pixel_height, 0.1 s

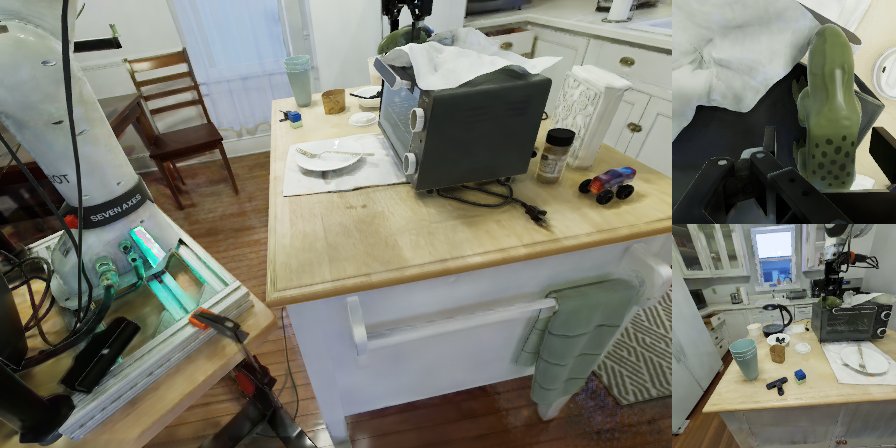R 146 147 870, -2 100 -1, -55 0 84, 69. Camera 396, -7 62 78, 99 11 0

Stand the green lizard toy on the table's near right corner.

R407038244502499498499
